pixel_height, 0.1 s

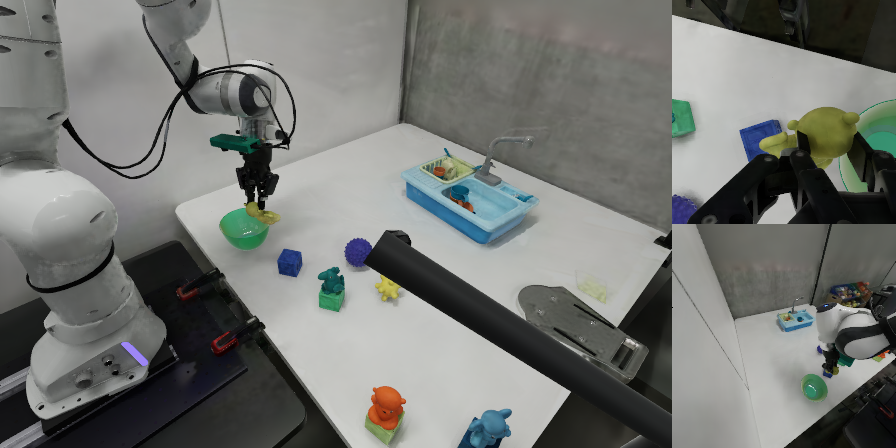R -213 548 764, -9 92 -39, -82 15 56, 36. Camera 752, 0 63 78, 100 0 0

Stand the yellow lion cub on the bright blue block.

R266209192484491527464
